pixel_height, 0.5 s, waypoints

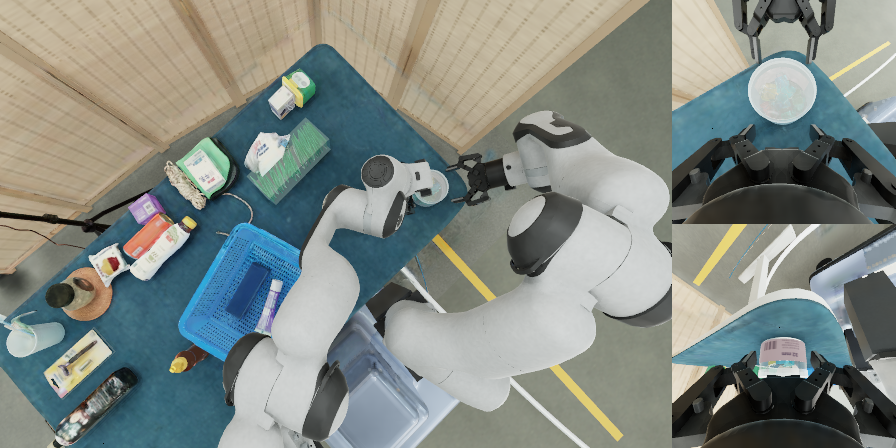R 346 972 216, -76 64 -11, 15 0 -99, 85. L 218 964 197, 40 91 6, 16 0 -99, 85. Camera 1016, 0 99 10, 100 0 0

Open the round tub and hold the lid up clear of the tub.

R451186045500500499501 L408192053500501500501
